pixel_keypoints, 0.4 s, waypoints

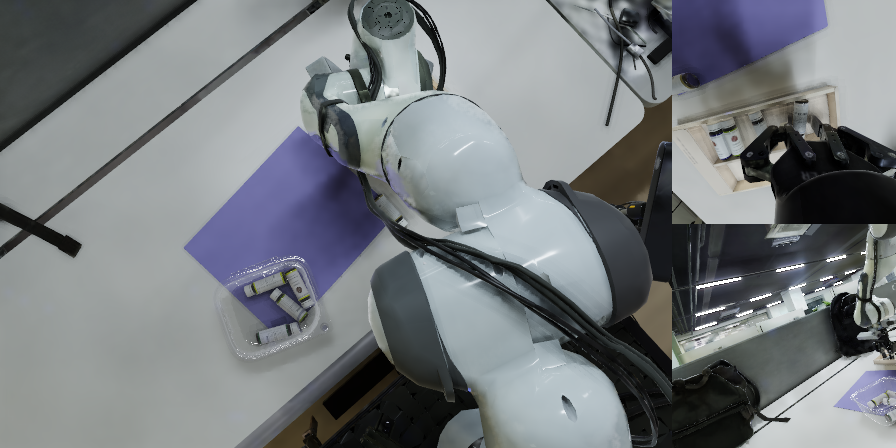R 64 -231 1018, -1 12 99, -44 -89 10, 35. Camera 1001, 0 -12 -99

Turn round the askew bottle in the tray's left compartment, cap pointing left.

R539288497535332499532318495
